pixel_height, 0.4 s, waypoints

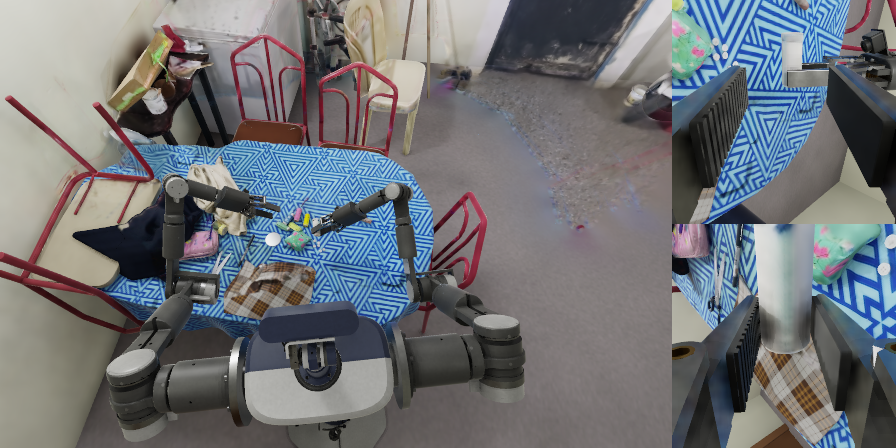R -91 1176 618, -76 65 -8, 64 76 6, 26. L -240 1073 641, 77 64 7, 63 -77 7, 42. Camera 1322, -2 88 48, 100 2 0

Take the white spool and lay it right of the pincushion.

R326243098500494460496 L273212249500500500502
